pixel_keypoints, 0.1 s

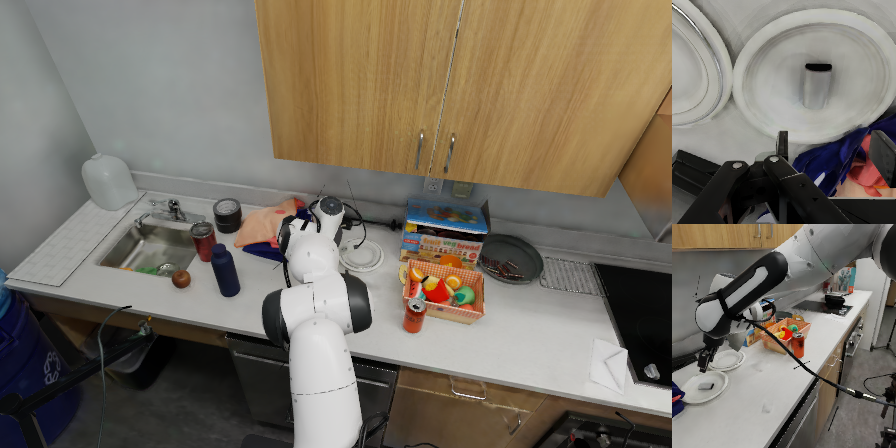R -65 85 1411, -15 41 90, -94 23 -26, 61. Camera 1122, 0 -74 -67

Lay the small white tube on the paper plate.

R486519490495533492471543490
